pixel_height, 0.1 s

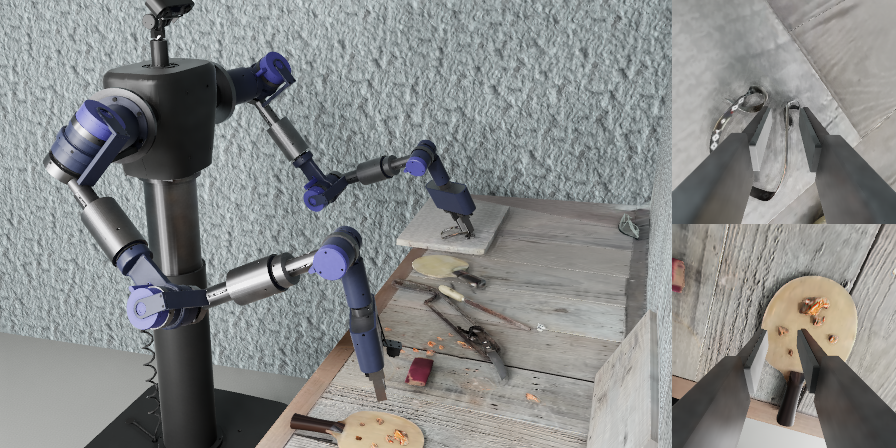R 85 796 1263, 22 98 -1, -2 0 -100, 27. L 406 825 2229, 46 87 19, 55 -11 -83, 26. Camera 881, 0 34 94, 100 0 0

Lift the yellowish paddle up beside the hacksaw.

R381389085500500500499 L467227058500500500501
